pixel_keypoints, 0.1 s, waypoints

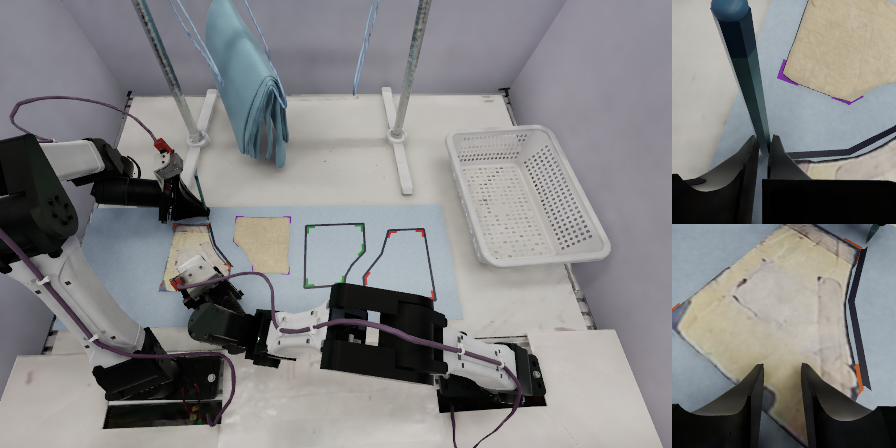R -275 119 680, -64 -55 54, 75 -59 30, 24. L -303 -33 735, 88 5 48, 31 72 -63, 7. Camera 692, 3 -44 -90

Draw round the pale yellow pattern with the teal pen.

R398643500361594498381572501 L301476506362483516361474510
